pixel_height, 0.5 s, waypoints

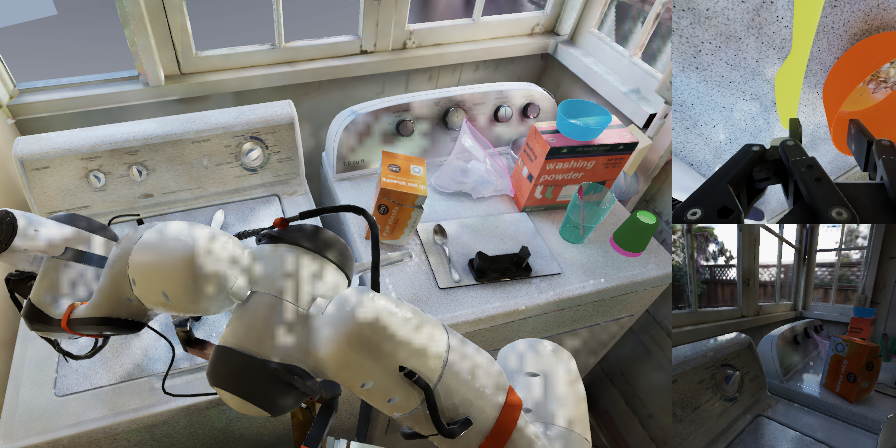R -459 797 606, 4 88 48, -85 -22 48, 36. Camera 869, 1 73 68, 100 -2 0

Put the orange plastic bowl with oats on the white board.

R115271052501499500499
